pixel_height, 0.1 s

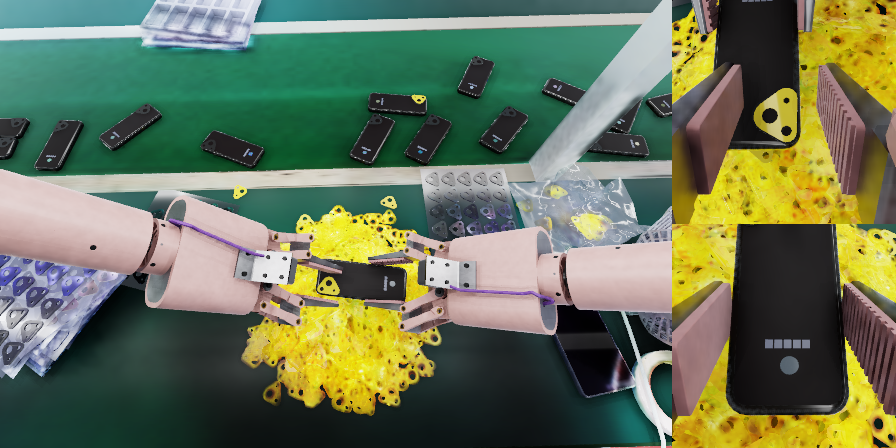R 49 411 120, -67 72 20, 12 -16 98, 46. L -14 389 110, 65 76 6, -13 18 -97, 32. Camera 497, -1 90 44, 100 1 0

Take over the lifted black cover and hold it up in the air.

R378282086500500500488 L327285105500501500500
